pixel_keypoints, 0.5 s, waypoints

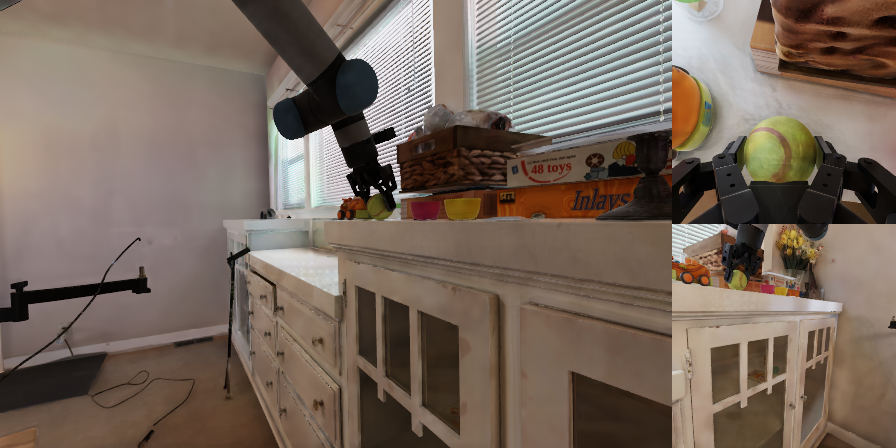R 103 -43 764, 38 89 25, 55 0 -84, 59. Camera 14, -3 -100 -3

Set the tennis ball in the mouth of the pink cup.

R539360430552441413565437454
